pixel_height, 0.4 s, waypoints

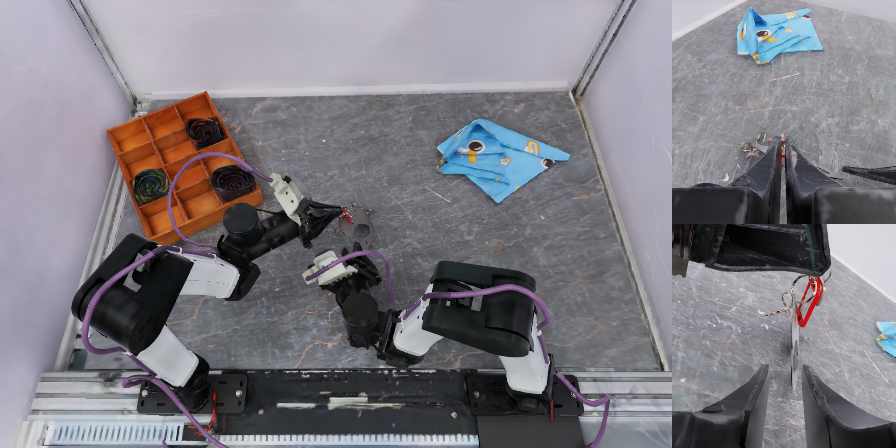R -4 861 421, -21 4 98, 85 -48 21, 25. L -31 803 478, 86 -2 50, 50 -1 -86, 2. Camera 955, -3 87 49, 100 4 0

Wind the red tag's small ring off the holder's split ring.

R347238099507503491499 L336210152500500500498
